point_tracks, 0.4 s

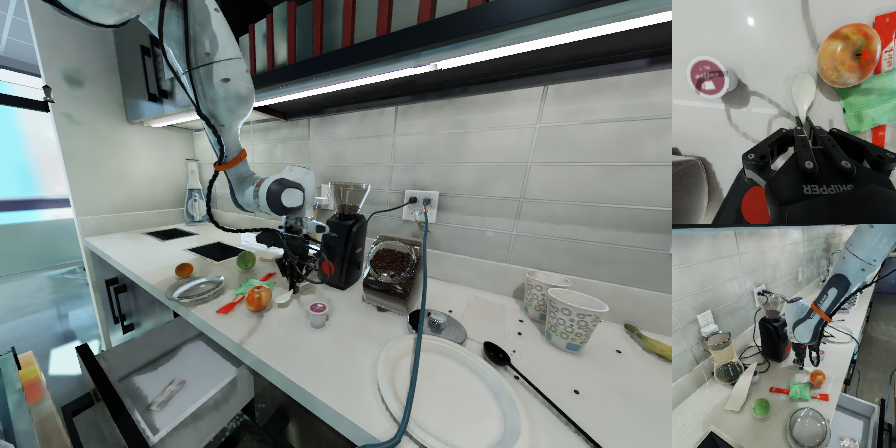R -124 191 629, -8 99 14, -90 -13 41, 11. Camera 355, 4 -98 -21
0: (296.3, 249.2, 0.612)
1: (298.5, 289.9, 0.623)
2: (289.9, 287.2, 0.636)

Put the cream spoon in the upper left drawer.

0: (291.9, 225.5, 0.585)
1: (293.4, 267.9, 0.599)
2: (287.6, 266.5, 0.607)
